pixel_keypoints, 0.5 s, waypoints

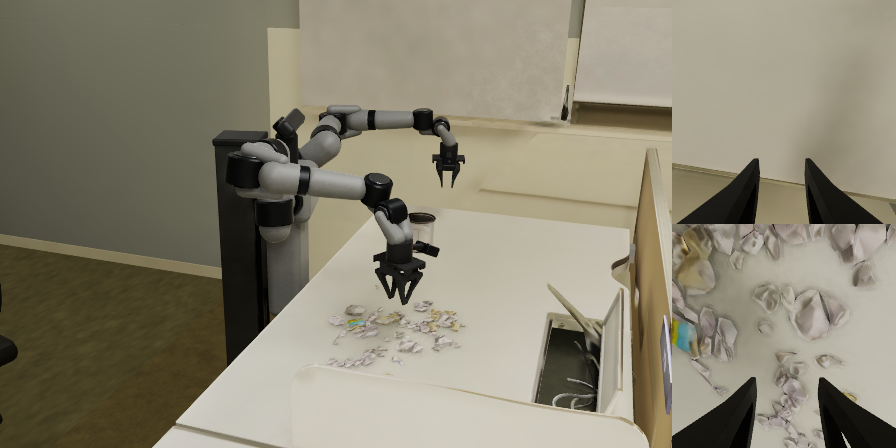R 137 160 1621, 0 94 35, 65 26 -71, 38. L 358 -128 2373, 0 94 34, -99 -4 11, 28. Base. Camera 823, 0 -94 -34

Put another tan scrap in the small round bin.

R552619430540688435560707428 L612387500602440500620441500 B500500500
